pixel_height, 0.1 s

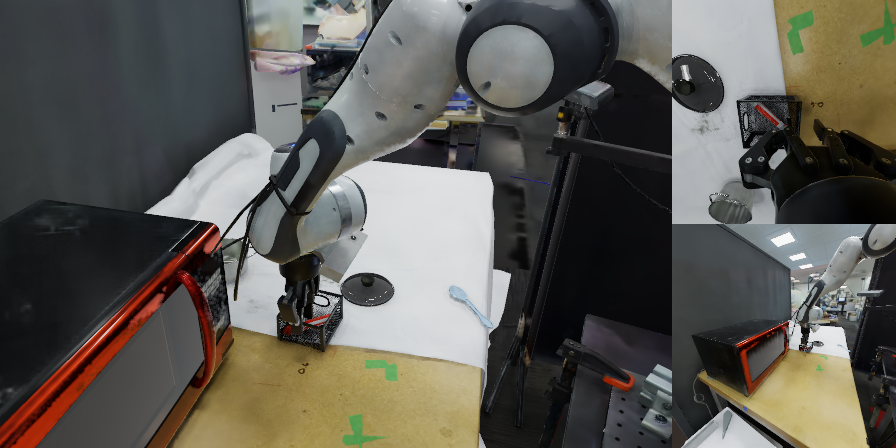R -63 606 752, 1 100 0, -35 1 -94, 44. Camera 676, 0 47 88, 100 0 0

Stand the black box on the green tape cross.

R300327049500500501501
